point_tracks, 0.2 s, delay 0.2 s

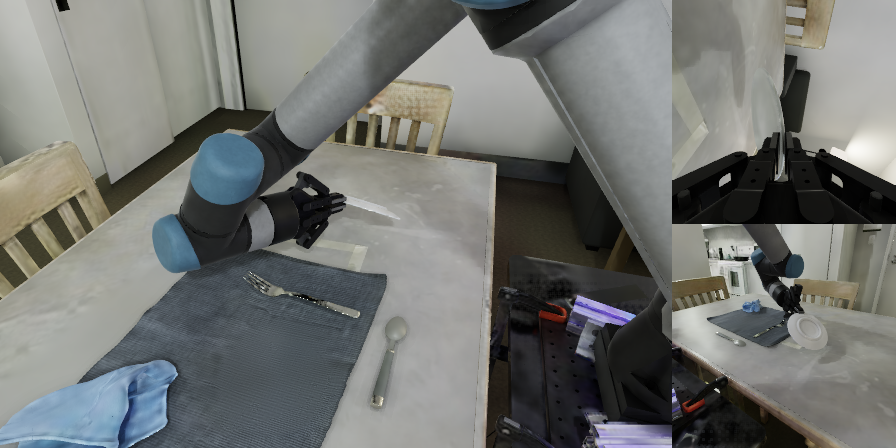R -2 -36 764, 72 -22 66, 4 -94 -35, 5. Camera 507, 0 -83 -56
0: (278.5, 217.5, 0.685)
1: (334.7, 209.6, 0.769)
2: (335.2, 195.7, 0.760)

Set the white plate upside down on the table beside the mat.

0: (283.6, 227.1, 0.720)
1: (338.0, 217.5, 0.801)
2: (339.6, 207.4, 0.792)
